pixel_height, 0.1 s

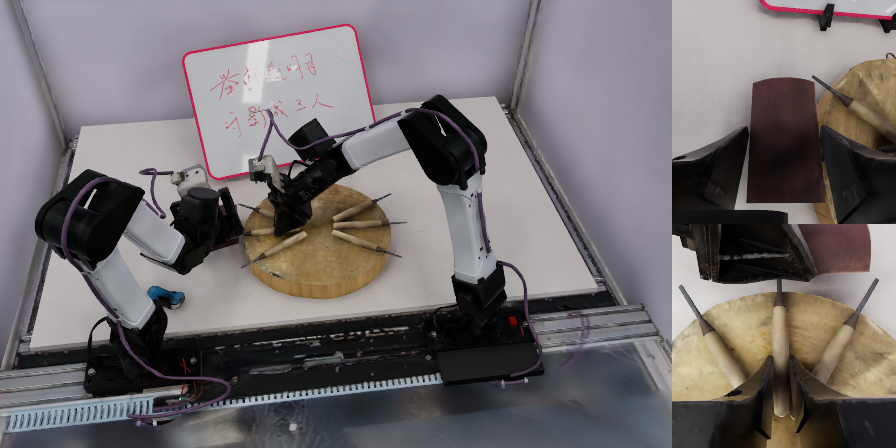R -122 977 1013, -76 65 -11, -13 2 99, 15. L -240 974 1021, 0 38 93, 95 -29 12, 66. Camera 1041, 0 69 72, 100 0 0

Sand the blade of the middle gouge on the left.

R284239040494501491485 L218242059487499502480
